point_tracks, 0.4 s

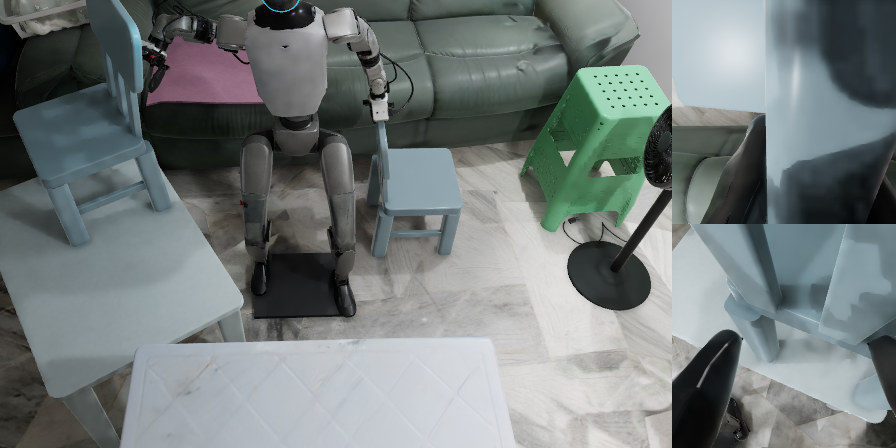R -541 -390 1729, -44 90 6, -82 -42 39, 72. L 143 -340 2041, 11 61 79, -99 11 6, 24. Camera 2011, 3 -61 -79
0: (159.2, 44.3, 1.722)
1: (152.8, 89.4, 1.711)
2: (129.7, 78.3, 1.747)
10: (377.5, 91.9, 1.947)
11: (372.9, 121.1, 2.042)
12: (386.4, 119.5, 2.040)

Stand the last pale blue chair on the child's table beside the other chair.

0: (165.1, 43.9, 1.715)
1: (169.7, 91.6, 1.737)
2: (144.1, 81.4, 1.767)
10: (377.6, 91.9, 1.947)
11: (376.7, 120.6, 2.042)
12: (382.7, 119.9, 2.041)
